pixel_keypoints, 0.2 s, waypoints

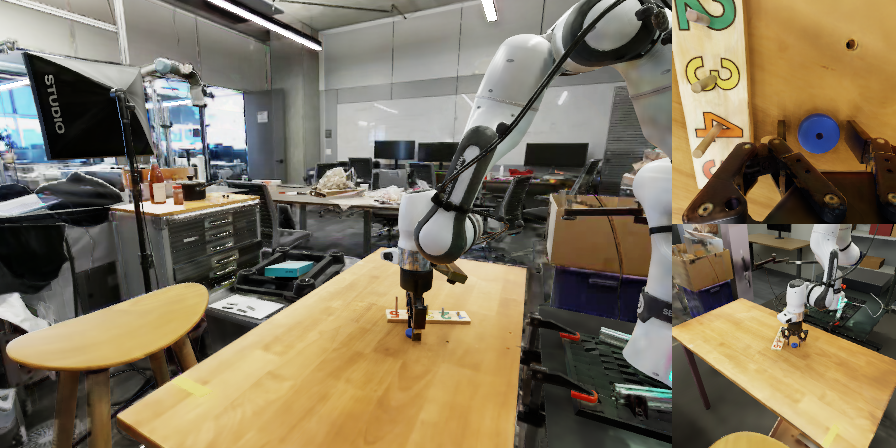R 192 262 835, 2 98 21, -6 21 -98, 55. Camera 445, 0 -98 -21

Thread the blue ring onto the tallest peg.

R579589498575648494580668502
